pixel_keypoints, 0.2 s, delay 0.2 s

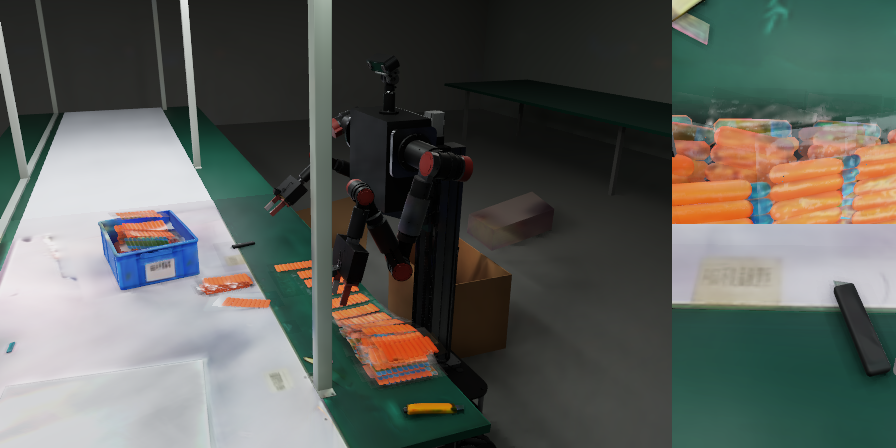R -261 -56 2359, -71 70 -7, -38 -29 88, 70. L 9 200 1664, -23 94 25, -33 -32 89, 70. Base. Head 0 30. Camera 925, 0 -94 -34

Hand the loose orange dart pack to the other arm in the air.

R457448500438484500432475500 L513547500 B519494499
